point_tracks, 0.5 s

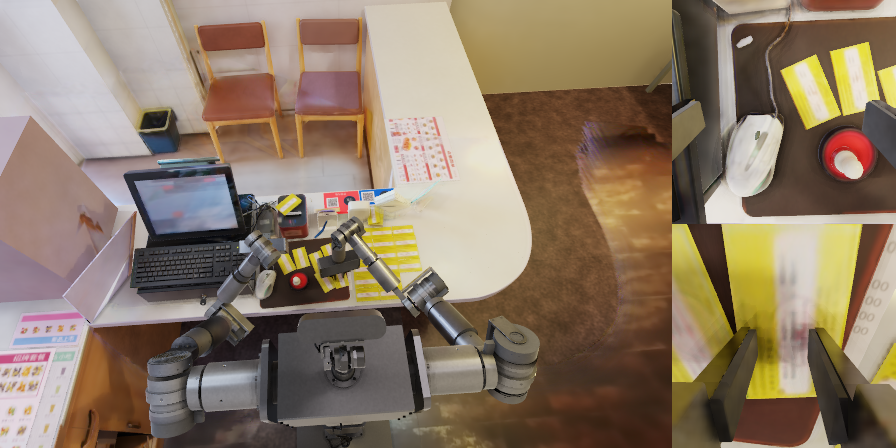R 12 205 1472, 1 52 85, 96 -24 13, 24. L -242 101 1383, -1 19 98, 100 -6 2, 80. Camera 1390, -2 -51 -86
0: (338.7, 263.0, 1.369)
1: (333.5, 277.6, 1.469)
2: (344.3, 274.8, 1.474)
10: (264.6, 247.0, 1.265)
11: (284.0, 250.6, 1.384)
12: (256.8, 252.3, 1.382)

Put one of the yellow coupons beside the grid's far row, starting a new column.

0: (338.1, 263.6, 1.372)
1: (333.4, 278.0, 1.472)
2: (343.8, 275.2, 1.477)
10: (264.5, 247.0, 1.265)
11: (284.0, 250.6, 1.384)
12: (256.8, 252.3, 1.382)
